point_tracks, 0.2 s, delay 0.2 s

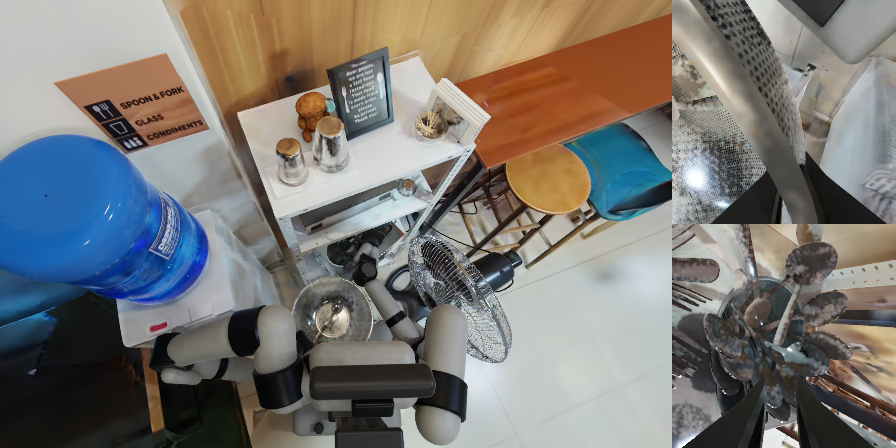R 128 33 1262, 10 -39 92, 44 -81 -39, 18. L -112 393 1160, 19 0 98, -75 65 14, 11. Camera 680, 1 -36 -93
0: (370.2, 247.3, 1.152)
1: (368.0, 236.9, 1.269)
2: (372.9, 228.6, 1.254)
10: (292.2, 351.7, 1.042)
11: (299.9, 341.4, 1.162)
12: (306.5, 336.0, 1.158)

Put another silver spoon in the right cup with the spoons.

0: (377.5, 236.1, 1.178)
1: (367.6, 228.8, 1.295)
2: (374.7, 221.1, 1.288)
10: (292.2, 351.7, 1.042)
11: (301.0, 340.5, 1.161)
12: (305.3, 337.0, 1.159)
